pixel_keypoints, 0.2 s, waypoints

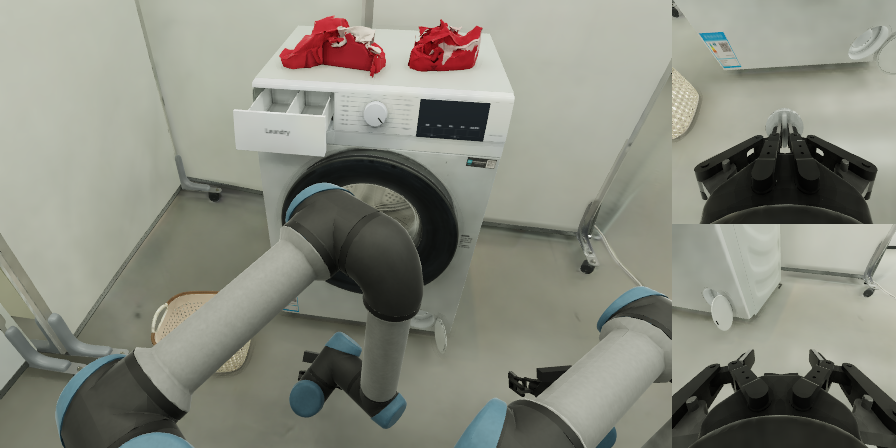R 537 422 1167, -7 -8 99, 100 -6 7, 85. L -32 432 1182, 12 17 98, 98 15 -14, 8. Camera 1218, 0 -77 -64

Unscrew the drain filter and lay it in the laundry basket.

R714754501670725500708721501 L480732502491721503484719501
